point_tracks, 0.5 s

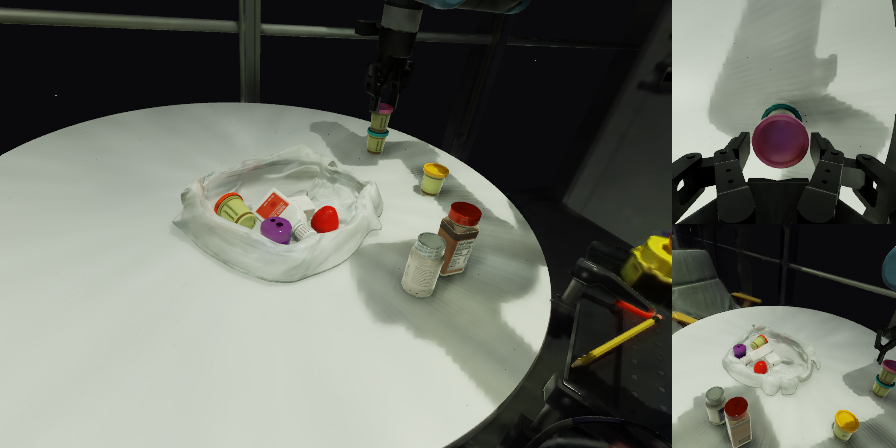R 107 -268 875, -13 81 57, 71 -32 63, 54. Camera 383, 12 -81 -57
0: (395.3, 46.9, 0.807)
1: (373.0, 106.5, 0.852)
2: (394.0, 102.2, 0.898)

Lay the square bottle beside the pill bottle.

0: (395.3, 46.0, 0.805)
1: (371.3, 106.4, 0.845)
2: (396.3, 101.2, 0.900)
